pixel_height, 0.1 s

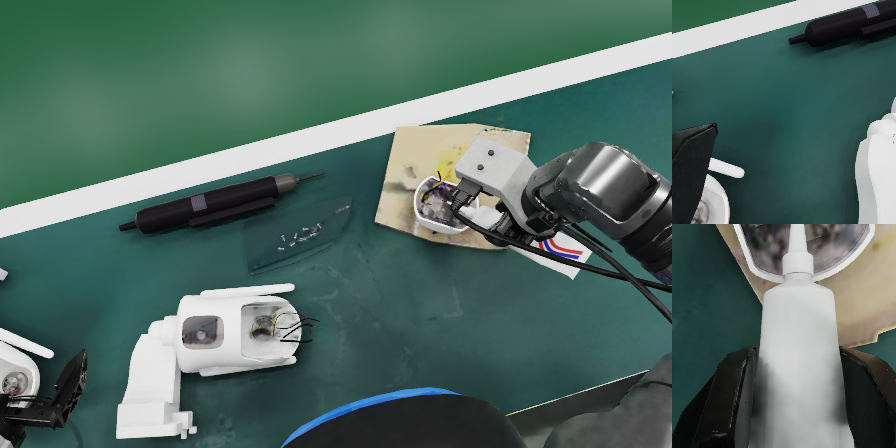R 193 621 199, -14 99 9, 61 1 79, 34. L -281 531 42, 8 60 80, 100 -2 -8, 82. Camera 691, 0 95 31, 100 0 0

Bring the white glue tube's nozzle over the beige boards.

R503220083501499500466 L035356160
